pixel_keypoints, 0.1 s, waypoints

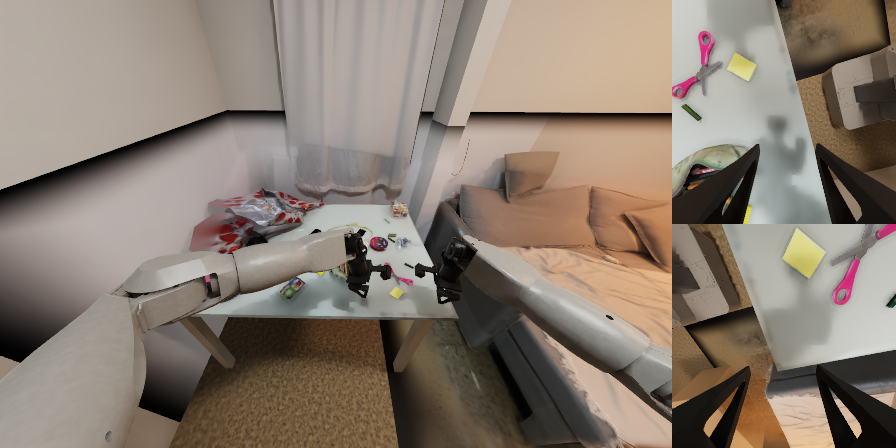R 370 242 710, -1 79 61, 27 -58 77, 77. L 104 228 713, 29 81 51, -32 58 -75, 64. Base. Camera 733, 0 -79 -61

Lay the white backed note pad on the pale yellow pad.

R615568500605617506601586494 L521559500526611494531579506 B505499500
